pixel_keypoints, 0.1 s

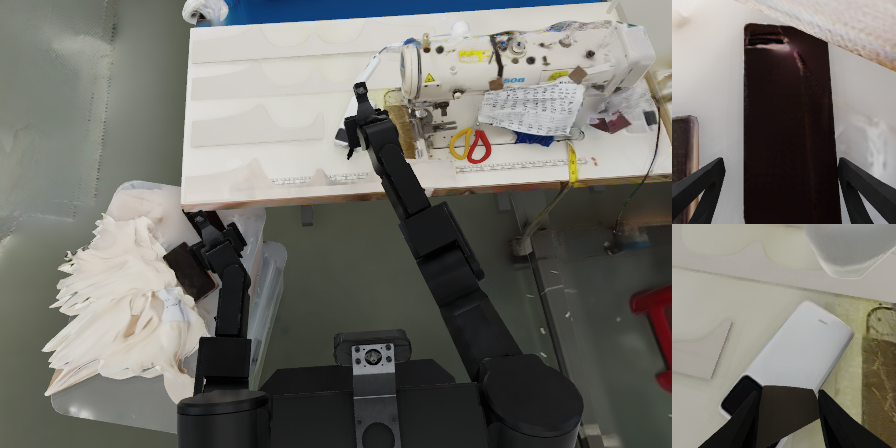R 55 -243 1214, -21 -35 91, 95 -29 10, 40. L -308 42 1287, -34 -21 92, 84 -50 20, 81. Camera 1108, -2 -37 -93

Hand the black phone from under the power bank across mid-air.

R529367516508358516525351514 L386541502397509501364537503
